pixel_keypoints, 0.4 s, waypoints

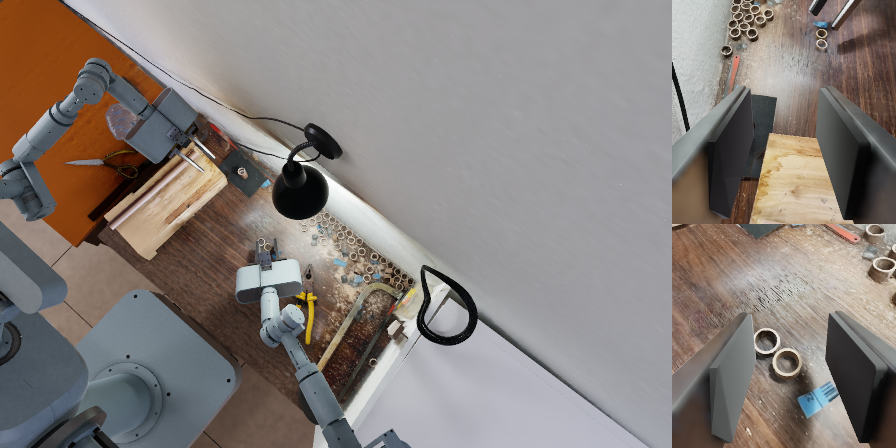R -183 60 1347, -14 -60 79, 99 -16 5, 39. L -326 -155 1246, 54 53 65, -57 80 -18, 34. Camera 1382, 2 -21 -98

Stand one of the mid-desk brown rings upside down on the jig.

R433579506422536505441532505 L332359500361421499376392501
